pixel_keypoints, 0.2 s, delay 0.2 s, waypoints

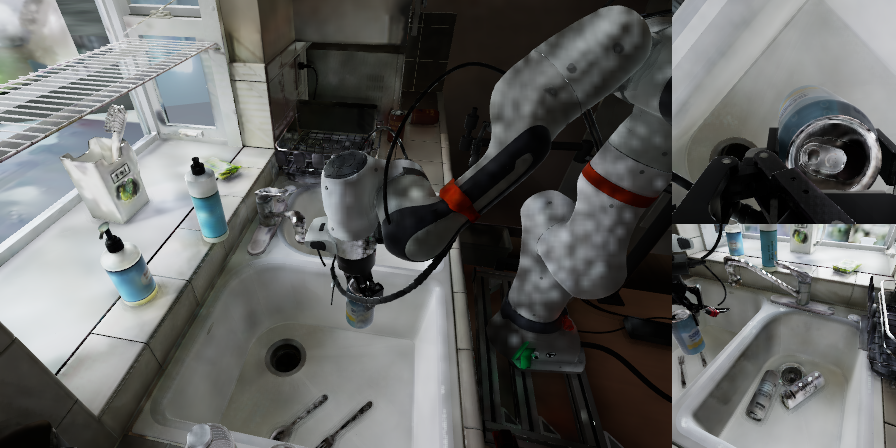R 53 156 779, 11 71 70, 50 56 -65, 66. Camera 666, 0 -77 -64

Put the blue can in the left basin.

R508642583506663568523703577
